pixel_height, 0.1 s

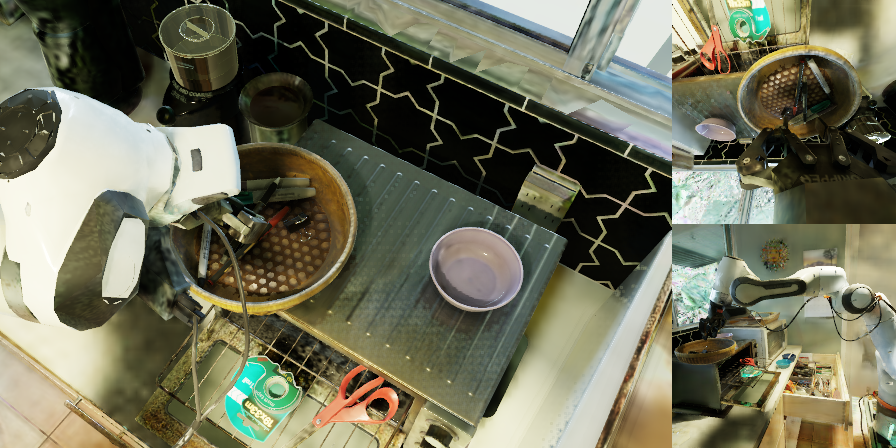R -113 630 412, 31 87 38, -77 0 64, 54. Camera 987, 1 85 53, 100 -1 0

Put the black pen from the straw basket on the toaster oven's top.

R246195362502501498501
